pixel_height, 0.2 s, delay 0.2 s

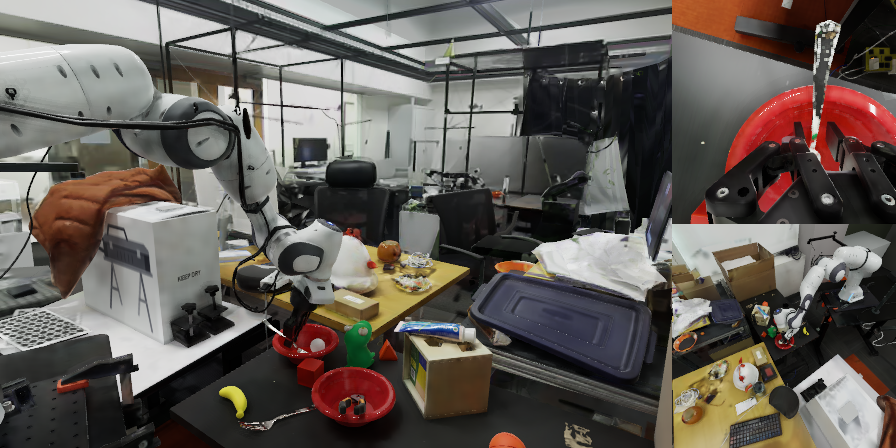R -120 529 955, -31 94 11, 33 0 94, 28. Camera 573, 0 21 98, 100 0 0

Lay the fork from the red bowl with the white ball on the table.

R290340042501500502472
